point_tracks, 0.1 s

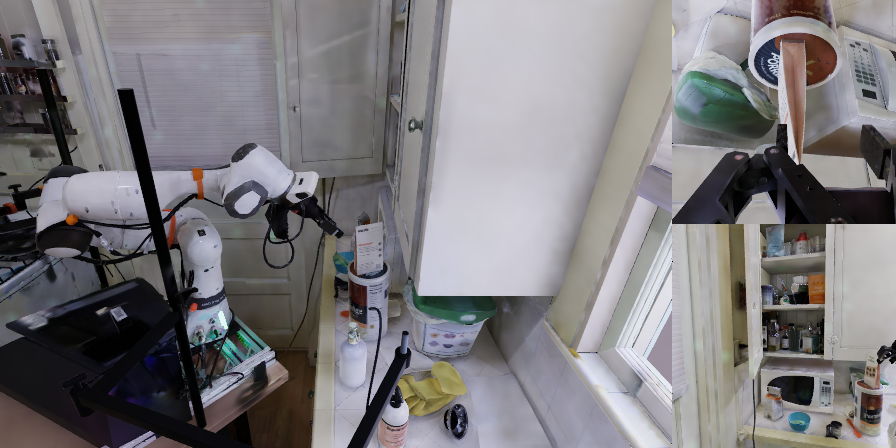R 0 15 1066, 64 53 56, -35 -45 82, 58. Camera 892, 0 -89 -46
0: (307.1, 205.6, 0.999)
1: (340.9, 235.6, 1.033)
2: (331.3, 223.1, 1.098)

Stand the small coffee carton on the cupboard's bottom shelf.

0: (311.9, 206.4, 0.992)
1: (346.4, 236.3, 1.025)
2: (336.3, 224.1, 1.090)
